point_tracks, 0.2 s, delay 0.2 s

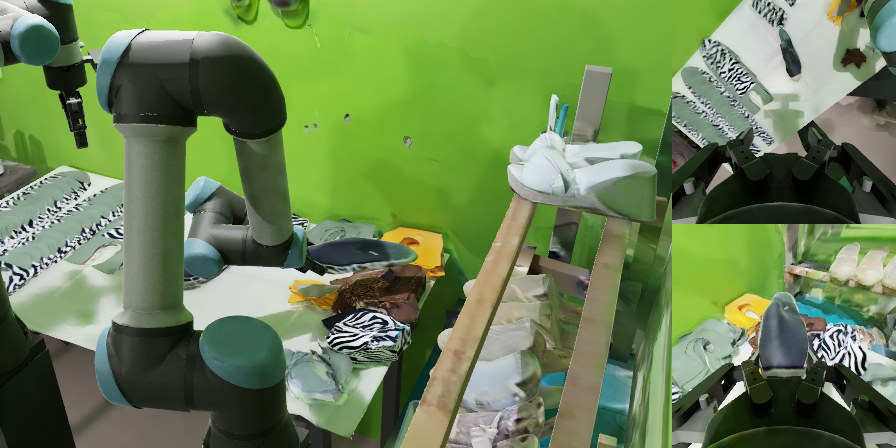R -37 74 1448, 78 45 42, 16 51 -85, 66. L -516 -176 1389, 0 86 52, 44 46 -77, 85. Camera 937, 0 -86 -52
0: (270.8, 233.7, 1.397)
1: (315.3, 248.4, 1.484)
2: (321.0, 271.1, 1.412)
10: (66.4, 78.6, 1.327)
11: (82.6, 146.2, 1.349)
12: (74.5, 126.9, 1.429)

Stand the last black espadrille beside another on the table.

0: (190.9, 261.2, 1.383)
1: (231.4, 270.4, 1.483)
2: (241.4, 280.7, 1.450)
10: (66.4, 78.6, 1.327)
11: (82.6, 146.2, 1.349)
12: (74.5, 127.0, 1.429)
